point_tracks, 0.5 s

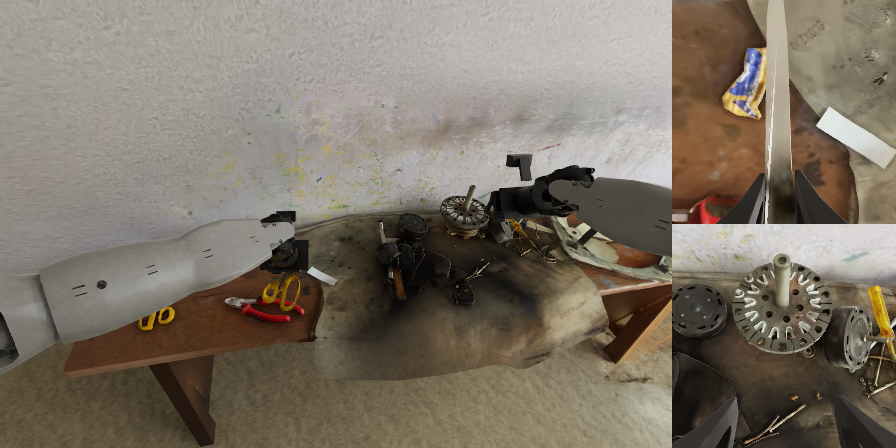R 387 -37 776, -8 10 99, 99 -8 9, 59. L -110 97 795, 0 35 94, 100 -2 1, 18. Base. Camera 693, 0 -74 -67
0: (536.0, 199.3, 0.657)
1: (485.2, 209.6, 0.773)
2: (517.3, 207.1, 0.779)
10: (282.6, 250.7, 0.682)
11: (298.0, 264.1, 0.795)
12: (282.1, 264.5, 0.795)
base: (0.000, 0.000, 0.000)

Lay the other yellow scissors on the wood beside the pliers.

0: (536.0, 199.2, 0.657)
1: (485.1, 209.6, 0.772)
2: (517.5, 207.2, 0.779)
10: (248.6, 253.1, 0.677)
11: (264.4, 265.8, 0.790)
12: (255.9, 266.2, 0.789)
